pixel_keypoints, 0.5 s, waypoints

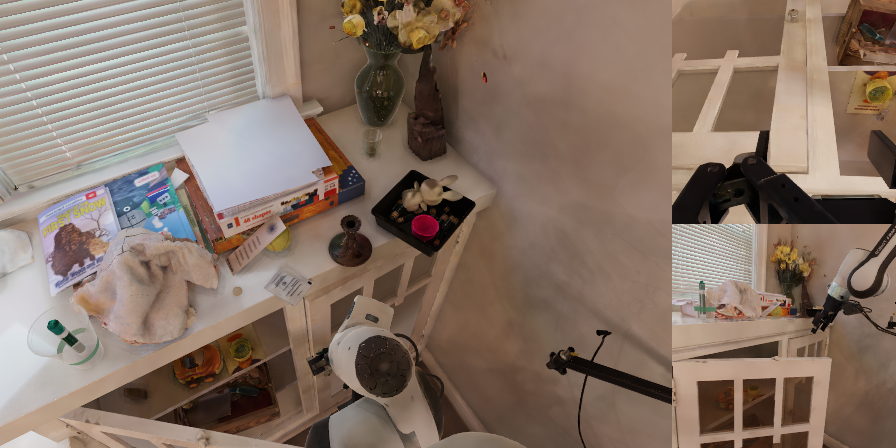R 6 240 840, -14 21 97, -90 39 -22, 73. Camera 1153, 1 -62 -78

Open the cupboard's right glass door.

R509663744510640715475669708
